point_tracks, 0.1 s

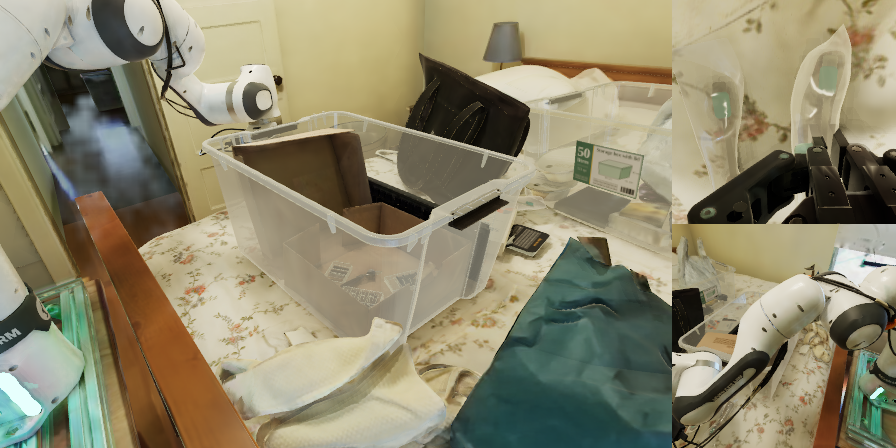R -160 -85 1153, 13 91 40, 84 -32 44, 9. Camera 538, -5 -86 -51
0: (271.7, 153.1, 1.105)
1: (275.3, 195.7, 1.147)
2: (284.4, 192.8, 1.160)

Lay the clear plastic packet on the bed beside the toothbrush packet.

0: (270.8, 152.5, 1.104)
1: (275.6, 194.8, 1.147)
2: (282.0, 192.8, 1.156)
